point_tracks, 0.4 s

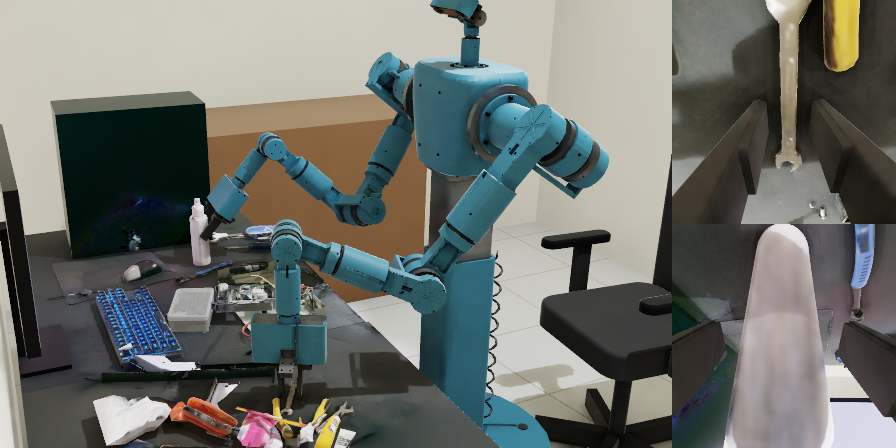R -363 16 2185, -61 79 5, 35 33 -88, 72. L -89 326 1580, 1 94 35, -100 -3 9, 28. Camera 863, 0 -94 -34
0: (229.1, 195.0, 2.178)
1: (199.3, 224.5, 2.225)
2: (206.1, 235.7, 2.144)
10: (289.2, 335.4, 1.538)
11: (278.9, 389.0, 1.582)
12: (302.8, 390.1, 1.578)

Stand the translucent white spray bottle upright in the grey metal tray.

0: (227.6, 195.1, 2.179)
1: (200.4, 228.9, 2.195)
2: (201.9, 231.4, 2.176)
10: (289.4, 335.8, 1.533)
11: (278.7, 389.7, 1.576)
12: (303.0, 390.8, 1.572)
